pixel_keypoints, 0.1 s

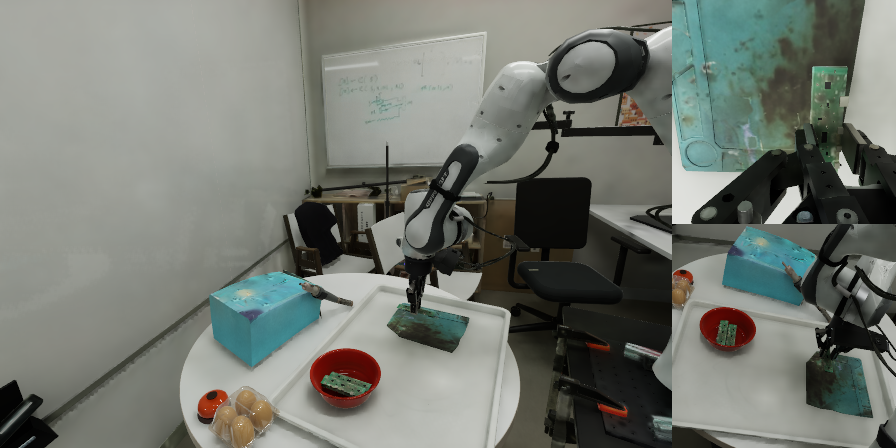R 229 241 939, 1 96 28, -48 25 -84, 25. Camera 590, -5 -96 -27

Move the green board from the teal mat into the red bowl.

R574572460575628450573634473
